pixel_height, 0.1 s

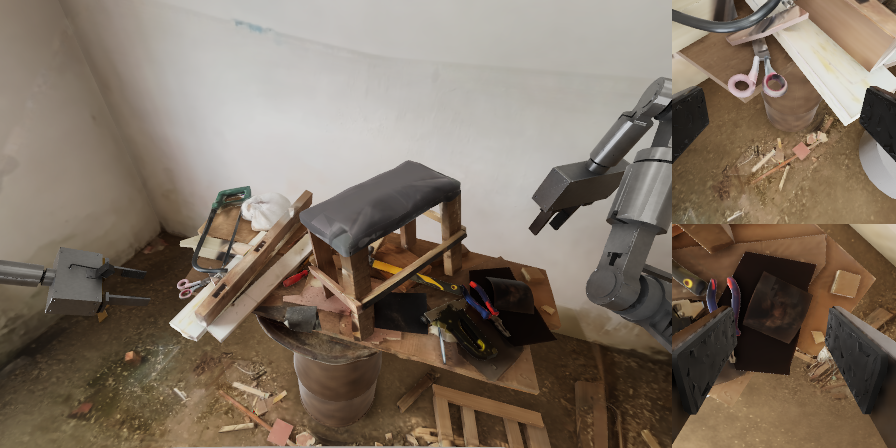R 488 477 569, -5 98 17, 95 0 30, 51. L -490 641 518, 67 64 37, 48 0 -88, 89. Base. Head 0 40. Camera 731, 0 64 77, 100 0 0

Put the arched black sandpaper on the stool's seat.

R545228247500502500498 L141288091500500500499 E500500
